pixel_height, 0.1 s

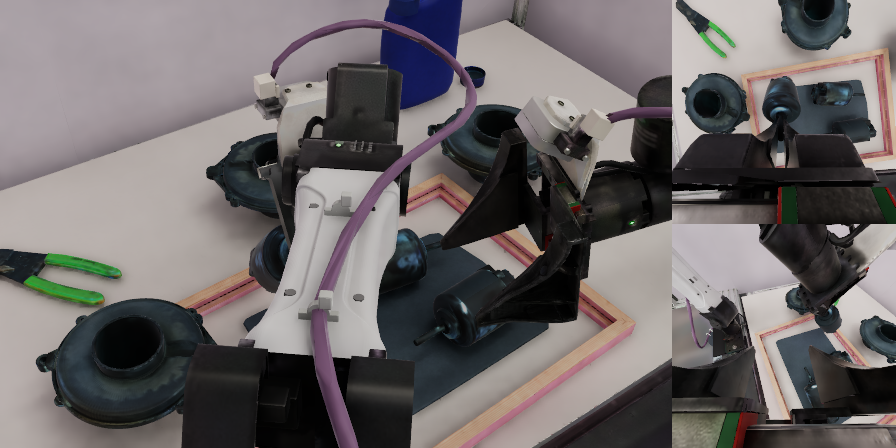R 117 481 461, -96 18 -20, -21 -1 98, 88. L -33 527 539, -34 68 65, 90 3 44, 8. Camera 705, 0 68 73, 100 0 0

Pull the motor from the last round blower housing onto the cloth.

R543314186505477479501 L312252150521491504492
